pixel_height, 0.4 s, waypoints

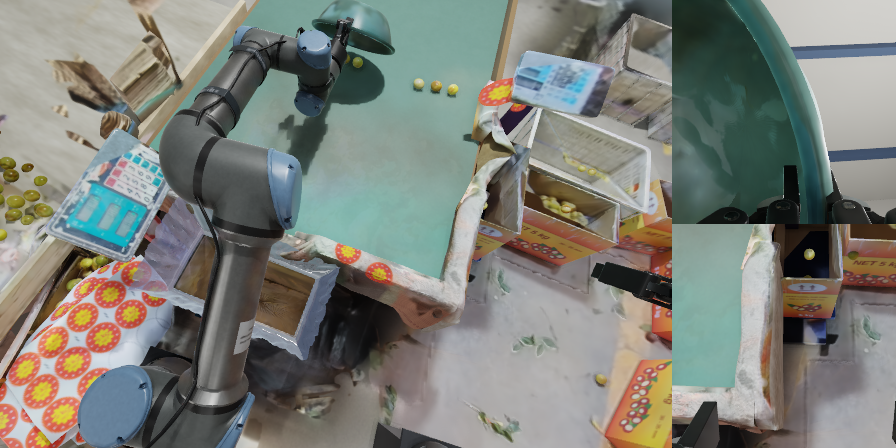R 452 413 107, 13 87 47, 95 2 -31, 87. L 94 620 893, 34 -7 94, 1 -100 -7, 12. Camera 1240, 9 91 39, 100 -9 0

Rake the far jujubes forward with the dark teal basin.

L349024620501500500488
